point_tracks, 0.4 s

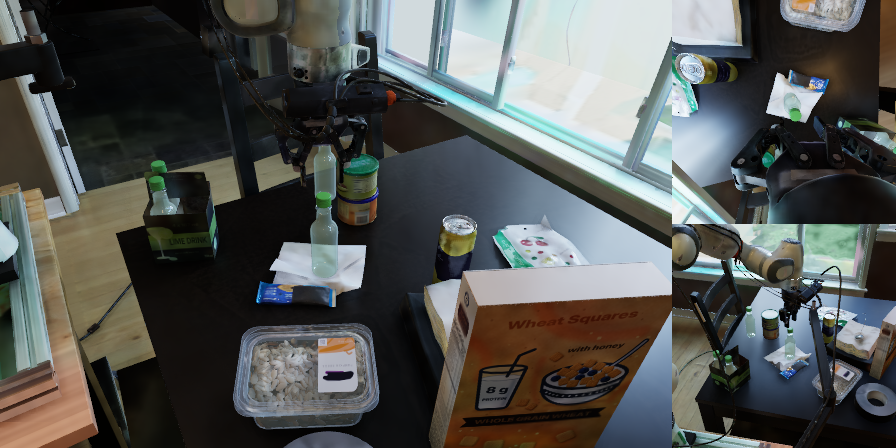R -23 -75 790, 0 81 58, -98 10 -15, 56. Camera 602, 0 -81 -58
0: (320.5, 107.1, 0.721)
1: (344.9, 175.8, 0.796)
2: (298.4, 179.9, 0.785)

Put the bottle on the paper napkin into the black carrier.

0: (321.6, 108.2, 0.723)
1: (345.5, 176.6, 0.799)
2: (299.2, 180.6, 0.787)
